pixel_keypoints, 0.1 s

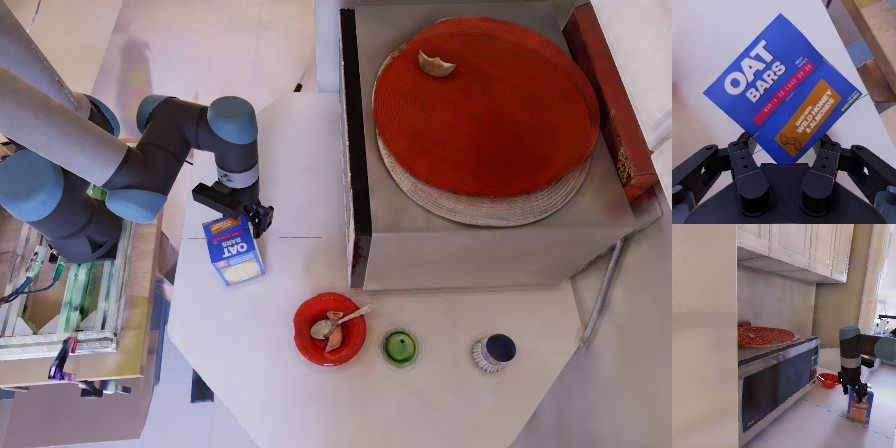R -197 3 914, -11 62 78, -89 -41 19, 61. Camera 925, 1 -44 -90

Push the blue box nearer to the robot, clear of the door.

R398454491418521493388501491
